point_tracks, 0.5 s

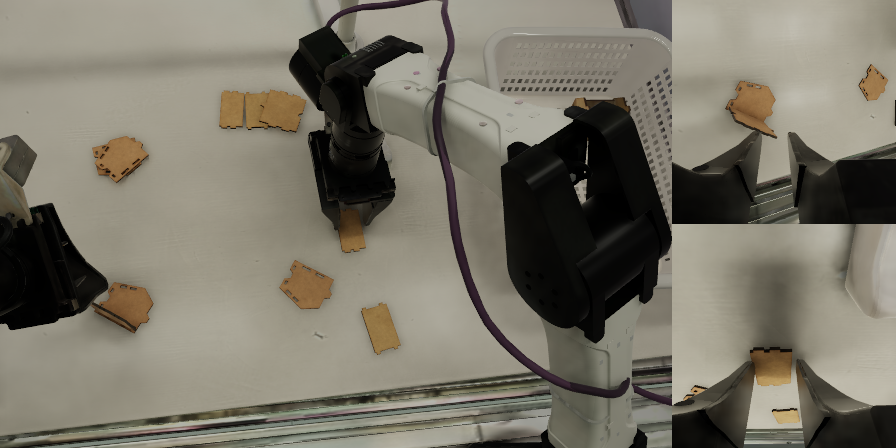R 18 -11 769, -8 38 92, 98 -14 14, 35. L -252 57 600, 19 -22 96, 95 -19 -24, 21. Camera 719, 9 -37 -93
0: (361.4, 172.7, 0.658)
1: (329.1, 218.2, 0.765)
2: (371.3, 212.3, 0.773)
10: (-4.5, 326.9, 0.485)
11: (101.8, 277.4, 0.595)
12: (66.5, 284.2, 0.605)

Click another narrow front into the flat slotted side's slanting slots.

0: (359.9, 174.6, 0.664)
1: (333.8, 219.0, 0.771)
2: (364.4, 214.7, 0.777)
10: (27.8, 341.7, 0.488)
11: (133.5, 264.1, 0.585)
12: (87.9, 287.8, 0.608)
